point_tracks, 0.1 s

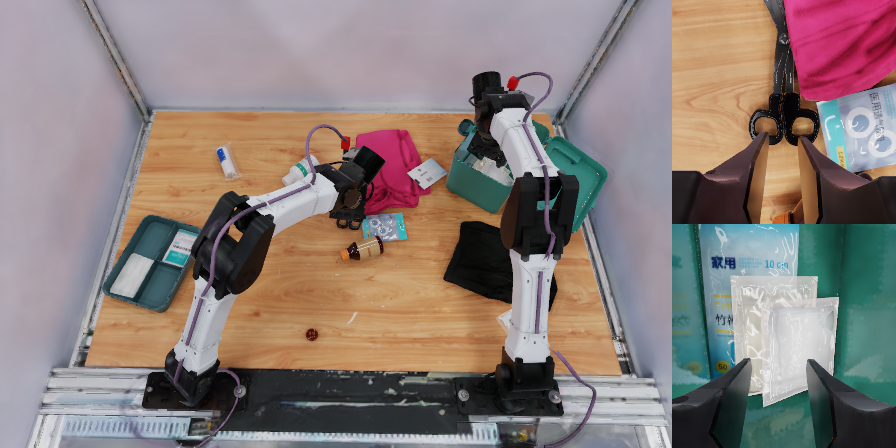R 371 -158 1108, 42 10 90, 79 45 -42, 41. L 30 -24 1093, 9 0 100, 99 13 -9, 23. Camera 979, -1 -50 -87
0: (485.2, 145.0, 1.000)
1: (480.0, 152.9, 1.121)
2: (503.9, 162.9, 1.095)
10: (345.1, 212.8, 0.974)
11: (358.0, 215.2, 1.091)
12: (339.8, 212.8, 1.095)

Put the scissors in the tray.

0: (481.0, 145.5, 1.001)
1: (476.0, 153.9, 1.123)
2: (500.0, 163.8, 1.097)
10: (345.2, 212.0, 0.971)
11: (357.9, 214.2, 1.088)
12: (339.2, 211.7, 1.092)
